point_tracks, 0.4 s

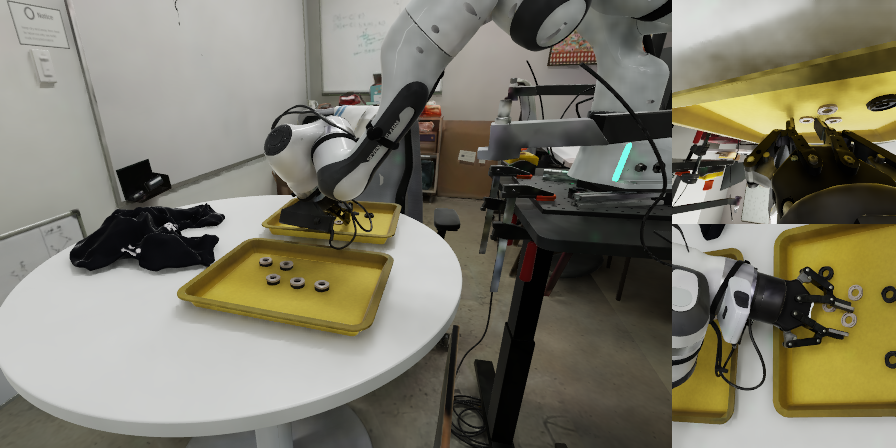R 10 -12 948, 36 44 83, -87 -16 46, 36. Camera 342, -1 -93 -36
0: (322.2, 196.9, 0.849)
1: (348.8, 221.0, 0.935)
2: (330.5, 217.7, 0.961)

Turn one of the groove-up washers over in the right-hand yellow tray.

0: (321.9, 192.0, 0.844)
1: (342.7, 215.2, 0.940)
2: (336.0, 214.1, 0.949)
